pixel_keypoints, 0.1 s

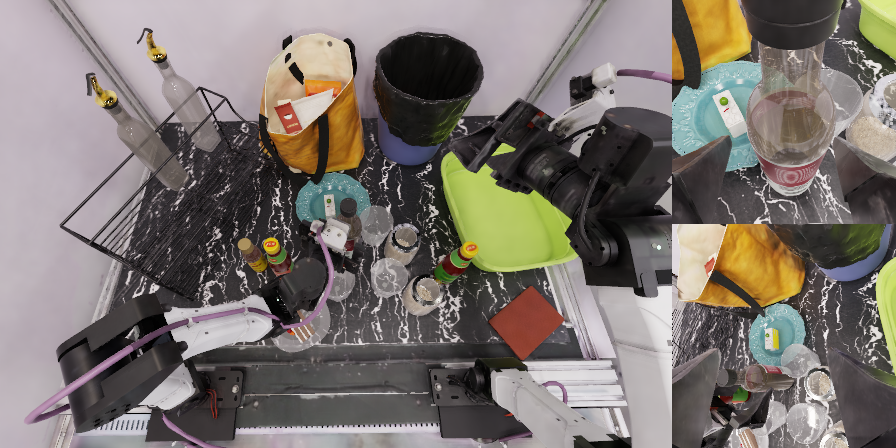R 224 -115 489, -27 -65 71, 86 17 49, 86. L 13 21 702, 42 -74 52, 90 39 -18, 86. Camera 780, -2 -43 -90

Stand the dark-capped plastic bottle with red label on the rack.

R696459499 L487568494534516483489486488
